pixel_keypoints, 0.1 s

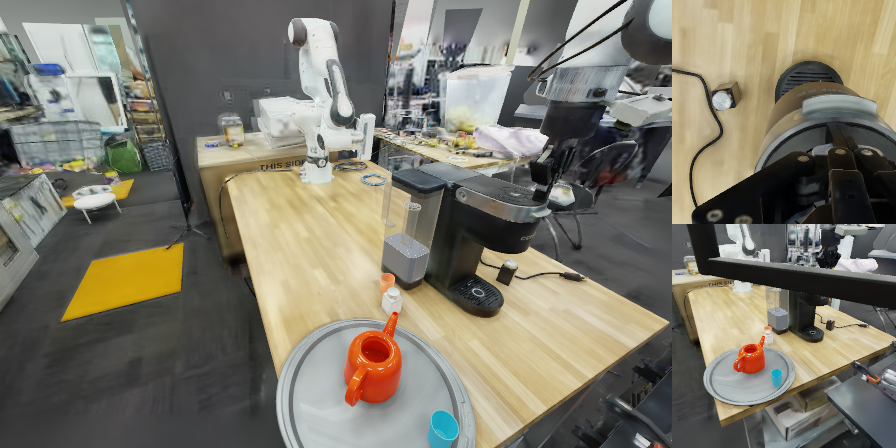R 400 -56 524, 2 87 49, -84 28 -46, 0. Camera 531, 1 -87 -50

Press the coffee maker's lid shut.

R729365499705459496702461502
